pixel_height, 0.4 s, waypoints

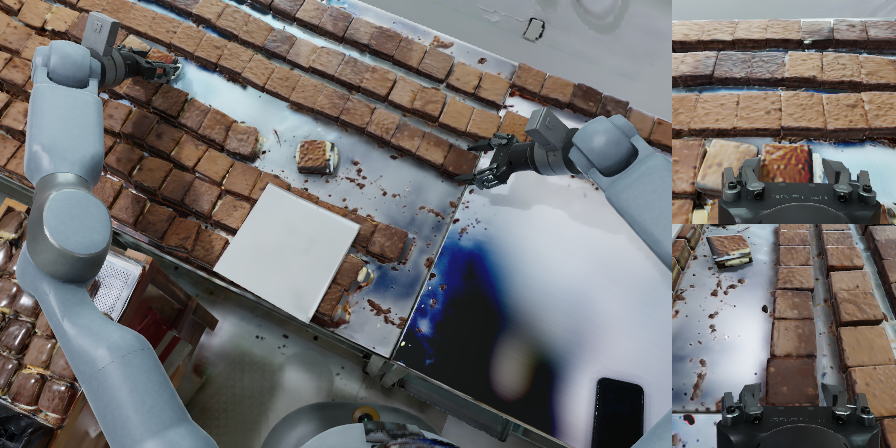R 248 1053 481, -55 79 26, 44 0 90, 66. L -354 1044 705, 25 77 58, 90 4 -43, 68. Camera 1070, 0 95 32, 100 0 0

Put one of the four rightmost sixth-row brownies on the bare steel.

R461164012500500500495 L161065023500500500494
